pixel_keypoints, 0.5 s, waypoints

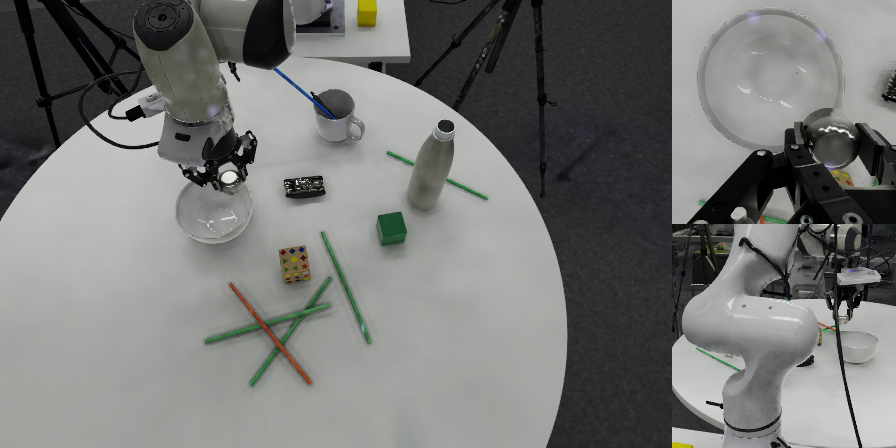R -195 -80 794, 0 45 90, 86 -46 23, 43. Camera 828, -1 -45 -89

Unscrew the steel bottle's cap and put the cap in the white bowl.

R361409560367470555389454550
